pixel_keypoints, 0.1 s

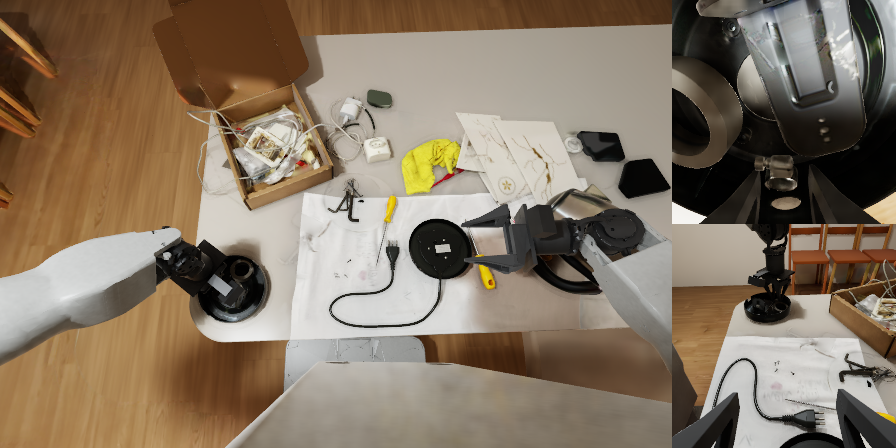R 236 31 583, -97 7 25, 1 -94 34, 60. L -280 119 762, 1 34 94, -58 77 -27, 29. Base. Head 0 70. Camera 781, -1 -34 -94

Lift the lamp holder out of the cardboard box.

R709520500636562498631493501 L358559500371592499387562501 B500500500
